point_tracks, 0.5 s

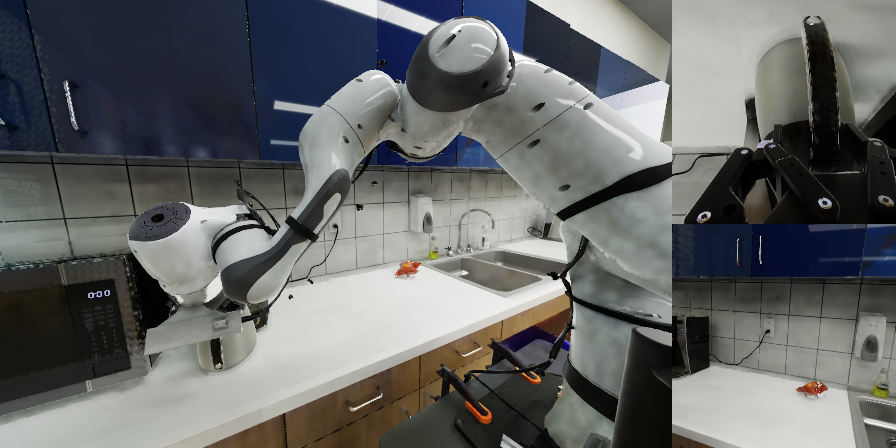R -296 238 478, -19 71 67, -93 9 -36, 62. Camera 437, -4 -99 -13
0: (206.8, 296.1, 0.397)
1: (237.7, 313.3, 0.493)
2: (200.4, 321.9, 0.463)

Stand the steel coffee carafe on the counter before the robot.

0: (206.8, 295.8, 0.398)
1: (228.1, 315.3, 0.485)
2: (210.9, 319.2, 0.472)
